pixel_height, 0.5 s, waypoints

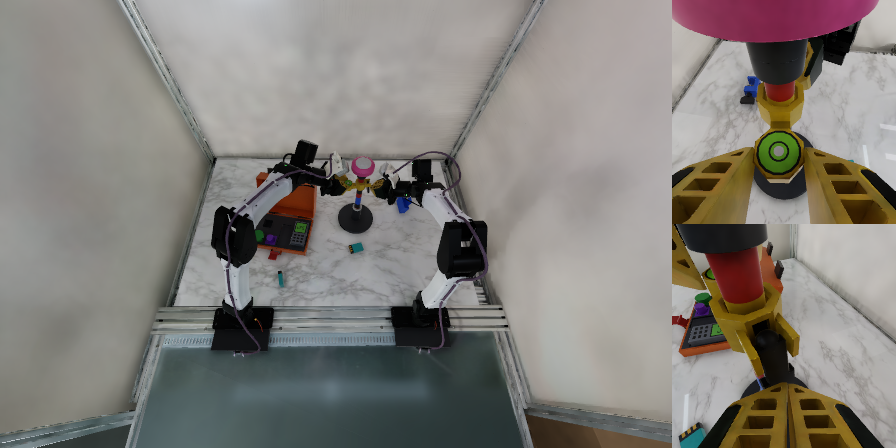R 151 764 592, -85 40 33, 37 2 93, 0. L 52 723 578, 87 47 14, 16 0 -99, 32. Camera 969, 2 87 50, 100 -2 0

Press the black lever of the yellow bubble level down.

R379188205502499498500 L346184245500501499468
